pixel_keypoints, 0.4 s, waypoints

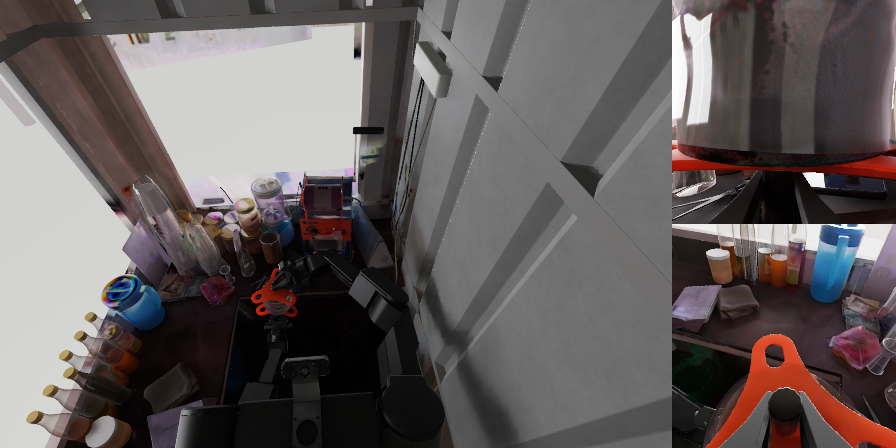R -219 221 1088, -88 46 10, -32 -75 58, 17. L -231 326 1234, -2 -98 18, 100 0 7, 18. Camera 1188, -3 -67 -75

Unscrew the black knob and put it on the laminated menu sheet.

R466558478437586479435579470 L442667502445621503440621504
